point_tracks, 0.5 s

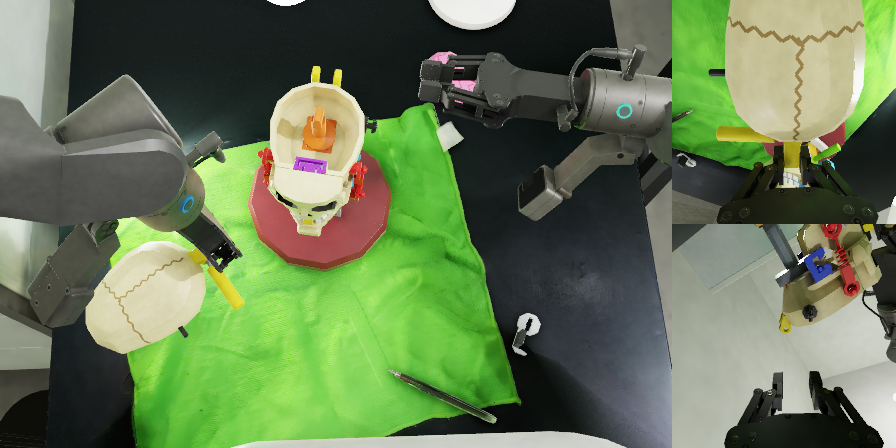R 90 -134 727, -99 -14 2, -12 70 -71, 25. L -111 17 745, 14 26 96, -59 -75 29, 14. Camera 891, 0 -31 -95
0: (560.0, 98.8, 0.724)
1: (432.9, 67.7, 0.743)
2: (431.4, 95.1, 0.711)
10: (178.5, 206.6, 0.630)
11: (211.0, 228.2, 0.750)
12: (230.5, 255.0, 0.740)

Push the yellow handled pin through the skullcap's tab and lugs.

0: (560.0, 98.9, 0.724)
1: (432.9, 67.6, 0.743)
2: (431.4, 95.3, 0.711)
10: (179.1, 177.7, 0.612)
11: (216.8, 209.1, 0.730)
12: (230.4, 223.6, 0.724)
